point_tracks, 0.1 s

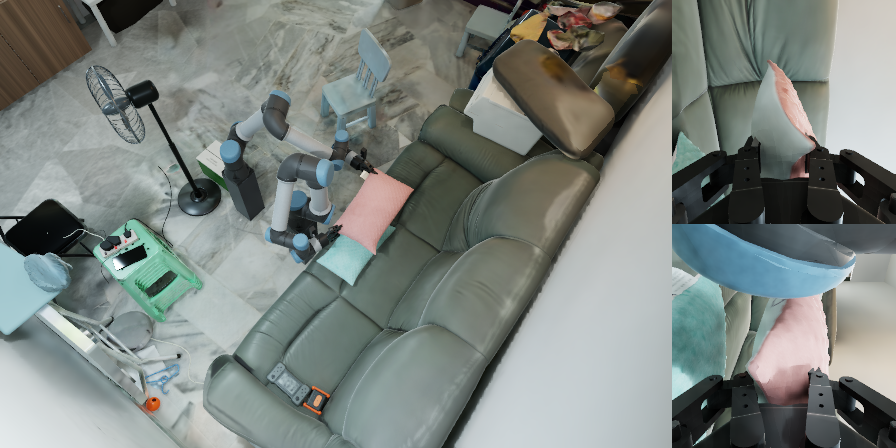R 35 18 2374, 82 -51 25, -1 -45 -89, 30. L 216 -264 2501, 74 60 -32, -2 -45 -89, 30. Camera 2771, 0 -45 -89
0: (323.7, 239.5, 2.344)
1: (342.8, 229.6, 2.396)
2: (342.8, 225.4, 2.352)
10: (359.0, 163.8, 2.539)
11: (375.7, 173.4, 2.479)
12: (375.2, 178.4, 2.523)

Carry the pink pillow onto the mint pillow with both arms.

0: (320.0, 242.7, 2.339)
1: (339.5, 231.9, 2.377)
2: (339.5, 230.3, 2.359)
10: (358.0, 168.5, 2.536)
11: (374.1, 180.3, 2.488)
12: (373.9, 182.2, 2.506)
